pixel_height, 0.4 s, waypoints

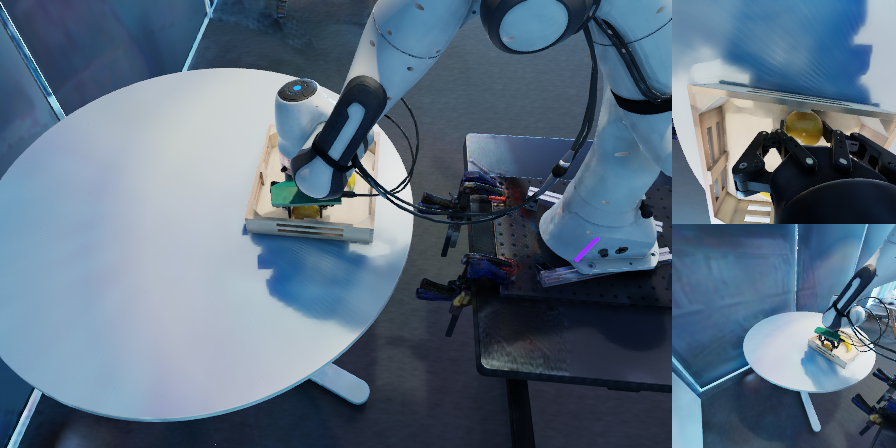R -69 882 683, -1 100 0, -100 -1 -3, 60. Camera 906, 0 80 60, 100 0 0

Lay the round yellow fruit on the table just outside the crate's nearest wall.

R305213025500500500457
